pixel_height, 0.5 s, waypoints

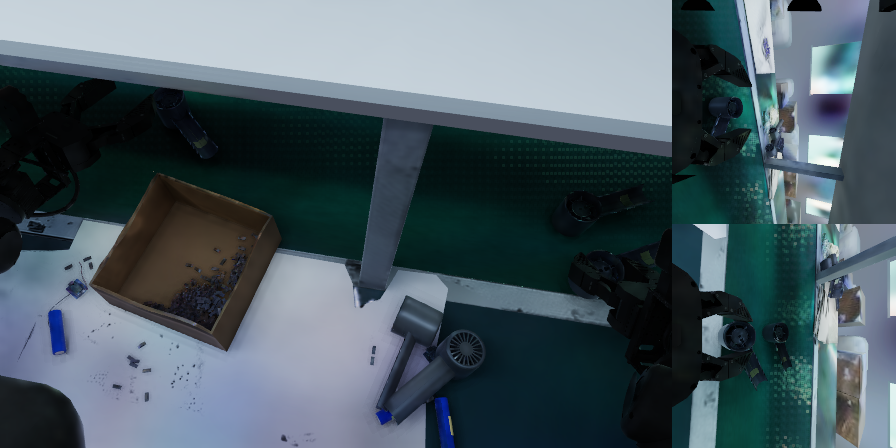R 407 700 287, 9 69 72, 99 -1 -12, 60. L -342 641 579, 47 18 86, 88 0 -48, 82. Camera 770, 0 89 45, 100 0 0

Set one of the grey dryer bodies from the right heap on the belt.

R602247052502512500459 L134091129500500500499
